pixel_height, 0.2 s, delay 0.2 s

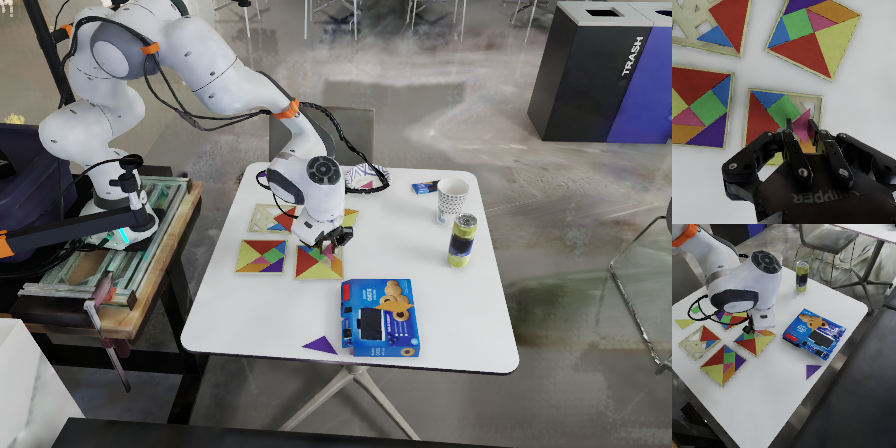R -26 879 924, 0 95 32, 100 -2 8, 28. Camera 920, 0 65 76, 100 0 0

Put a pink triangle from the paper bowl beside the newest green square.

R323252029500509503498
